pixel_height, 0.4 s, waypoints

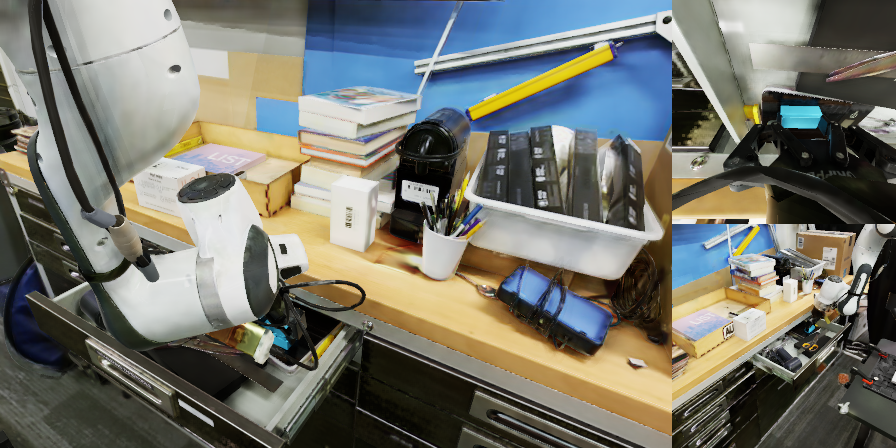R -87 498 515, 17 94 30, -88 0 48, 64. Camera 730, 2 47 88, 100 -4 0

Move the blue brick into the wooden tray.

R271318274500500500459
